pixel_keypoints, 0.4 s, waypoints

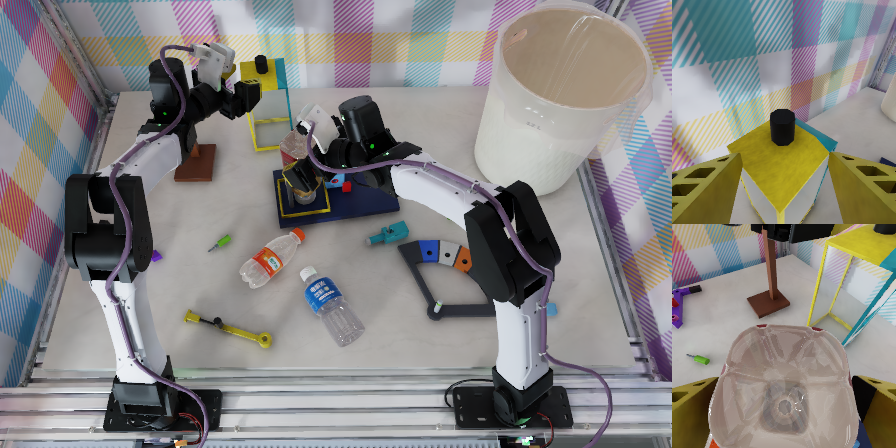R -64 -137 979, -74 -13 66, 51 -75 43, 93. L -182 -292 1002, 59 -59 55, 80 51 -32, 62. Camera 948, -1 -50 -87

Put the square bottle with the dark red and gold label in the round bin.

R512399504450426505481367505 L364321500425294499393266501
